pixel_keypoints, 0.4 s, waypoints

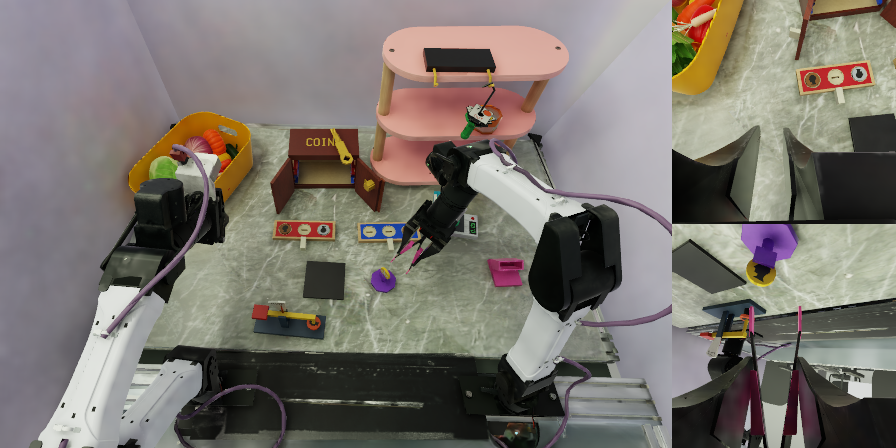R 157 63 806, -38 67 64, 77 61 -18, 36. L -227 -15 742, 15 -44 89, 99 14 -10, 18. Camera 846, 1 -55 -83

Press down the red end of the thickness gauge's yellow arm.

R609491533563527526576555522 L354533500392491500375486500
